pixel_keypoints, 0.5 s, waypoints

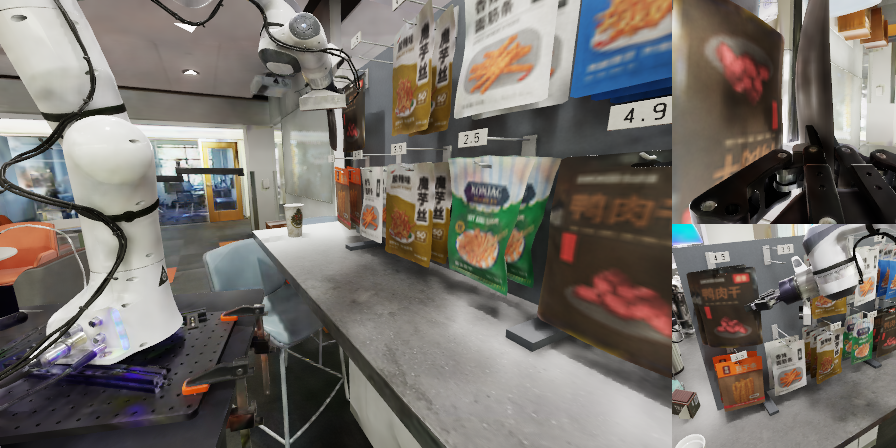R -25 -411 956, 14 13 98, -99 2 14, 7. Camera 291, -3 -98 -19

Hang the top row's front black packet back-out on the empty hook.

R466289476478325478473325477
